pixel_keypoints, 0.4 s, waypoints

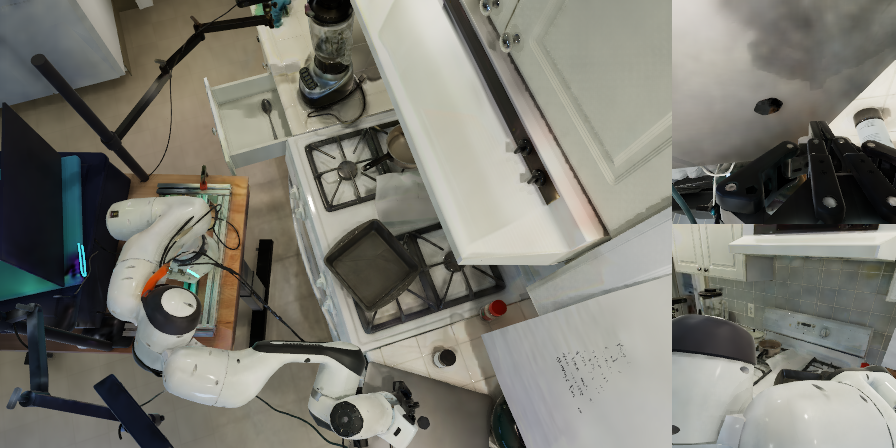R 203 474 1208, 53 23 81, -10 -94 33, 0. Camera 1404, 0 -34 -94

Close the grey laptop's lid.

R564798504586796502584788500
